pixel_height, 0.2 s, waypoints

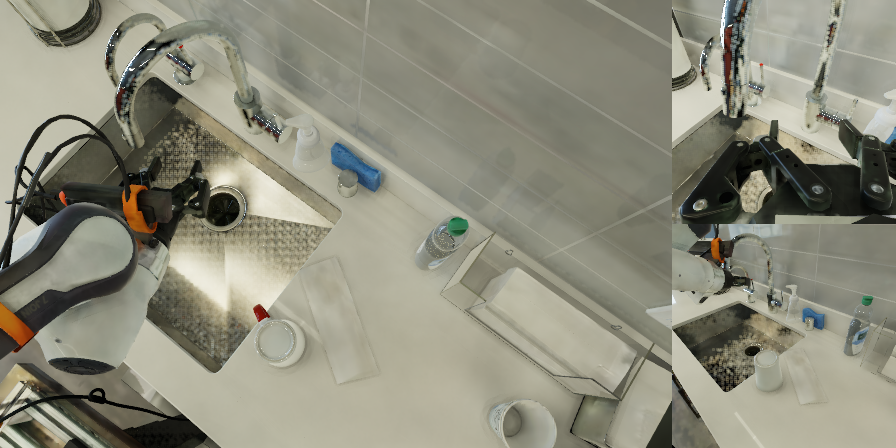R -257 710 299, 10 42 90, 99 -2 -10, 64. Camera 940, 0 96 27, 100 0 0

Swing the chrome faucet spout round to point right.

R157164244500497500502
